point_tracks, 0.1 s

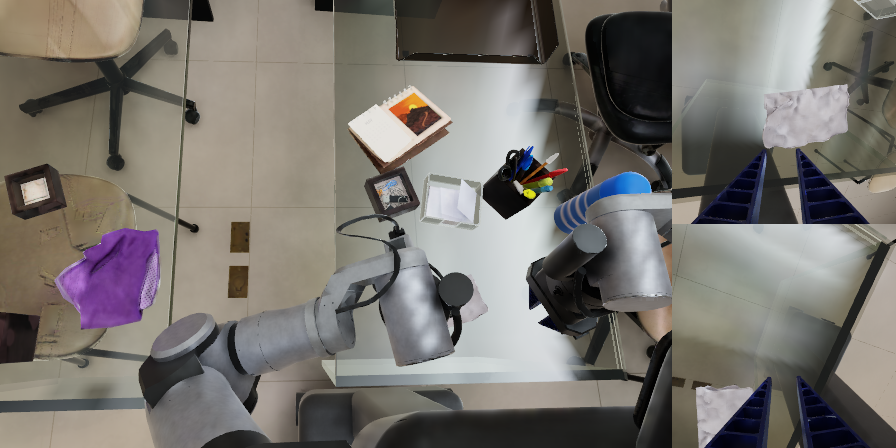R 342 151 763, 12 39 91, 41 82 -40, 25. L 154 144 769, 25 15 96, 93 -32 -19, 30. Camera 841, 6 -25 -97
0: (563.3, 296.2, 0.653)
1: (531.1, 301.6, 0.772)
2: (547.0, 325.7, 0.754)
10: (422.2, 310.9, 0.655)
11: (441.3, 304.5, 0.765)
12: (412.7, 313.0, 0.774)

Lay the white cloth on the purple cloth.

0: (563.1, 296.3, 0.653)
1: (530.8, 301.5, 0.772)
2: (547.0, 326.1, 0.754)
10: (421.0, 312.9, 0.666)
11: (439.8, 306.6, 0.776)
12: (411.9, 314.8, 0.785)
